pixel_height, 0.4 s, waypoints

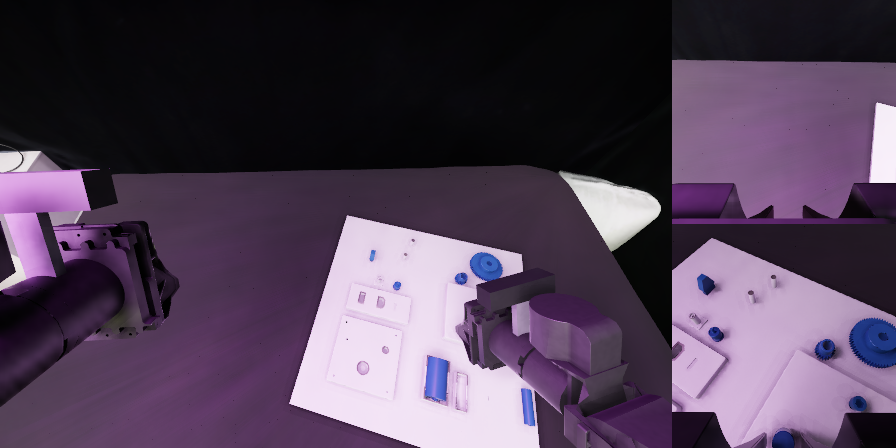R 228 510 111, -19 70 69, 97 0 26, 28. L -205 315 116, -4 67 74, 100 0 5, 25. Camera 547, 0 84 54, 100 0 0

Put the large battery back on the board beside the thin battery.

R483330088505501502501 L160288232500500500499
